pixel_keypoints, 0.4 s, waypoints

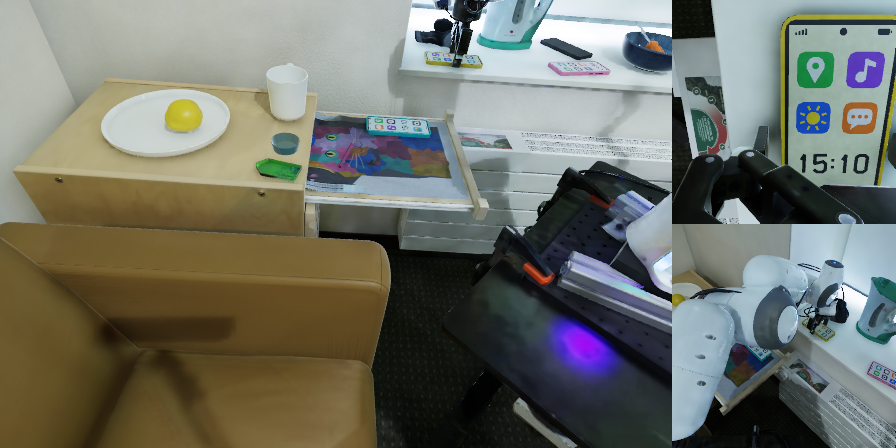R 333 -461 1092, -6 71 70, 12 -69 71, 89. Camera 490, 6 -69 -72

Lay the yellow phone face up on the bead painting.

R629188499618265514615251485
